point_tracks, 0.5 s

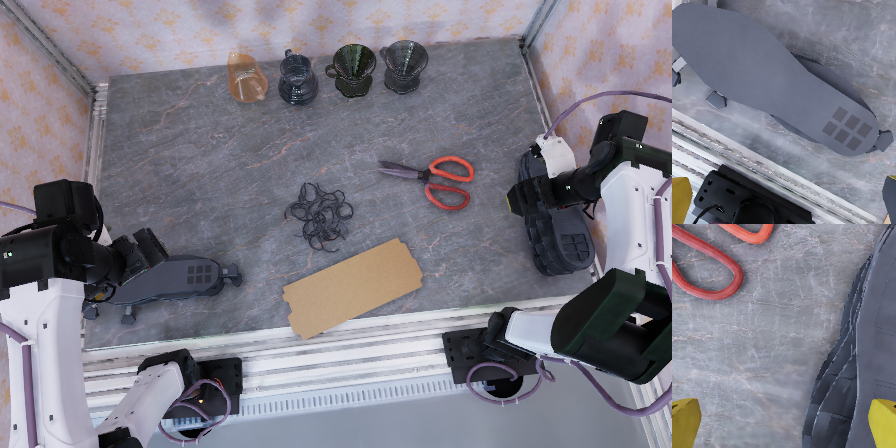R 386 -53 786, -14 9 99, 95 -25 16, 80. L -350 79 681, -13 18 97, 81 -55 21, 93. Camera 878, -2 -33 -94
0: (580.4, 185.3, 0.668)
1: (512.1, 202.8, 0.779)
2: (557.4, 190.3, 0.794)
10: (95.6, 264.7, 0.564)
11: (158.1, 251.7, 0.692)
12: (96.6, 290.5, 0.669)

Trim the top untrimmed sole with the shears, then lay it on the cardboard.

0: (540.3, 191.1, 0.710)
1: (485.1, 190.0, 0.818)
2: (503.6, 179.6, 0.827)
10: (109.6, 253.4, 0.606)
11: (158.8, 240.1, 0.737)
12: (120.2, 295.0, 0.705)
